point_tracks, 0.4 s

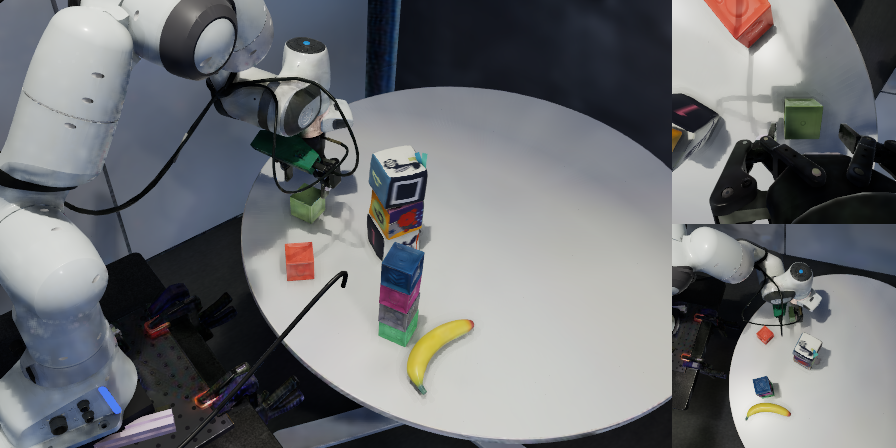R -61 -75 1475, -2 69 72, -84 -41 36, 88. Camera 1064, 0 -70 -71
0: (306.5, 143.8, 1.388)
1: (328.4, 198.5, 1.455)
2: (285.9, 178.3, 1.495)

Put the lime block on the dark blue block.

0: (305.6, 144.3, 1.389)
1: (328.8, 199.2, 1.454)
2: (286.1, 180.1, 1.495)
